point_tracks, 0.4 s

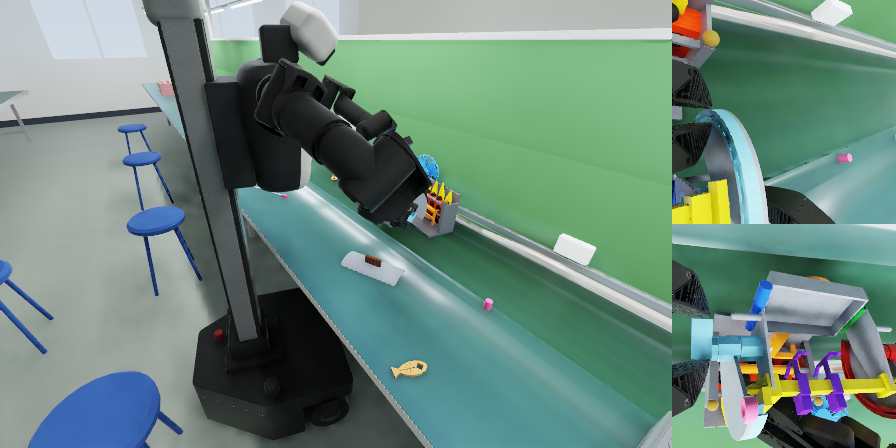R 256 -27 1061, 46 7 88, 47 -86 -18, 37. L 315 -86 1122, 49 85 -18, -86 45 -22, 11. Camera 647, 0 -86 -51
0: (400.7, 212.9, 0.955)
1: (406.1, 223.4, 1.066)
2: (414.5, 209.1, 1.056)
10: (404.8, 173.3, 1.143)
11: (418.9, 202.3, 1.118)
12: (425.7, 198.6, 1.125)

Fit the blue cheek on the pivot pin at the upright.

0: (396.5, 222.9, 0.965)
1: (407.8, 224.5, 1.072)
2: (412.6, 210.4, 1.055)
10: (404.8, 173.3, 1.143)
11: (420.1, 201.6, 1.120)
12: (424.5, 199.3, 1.124)
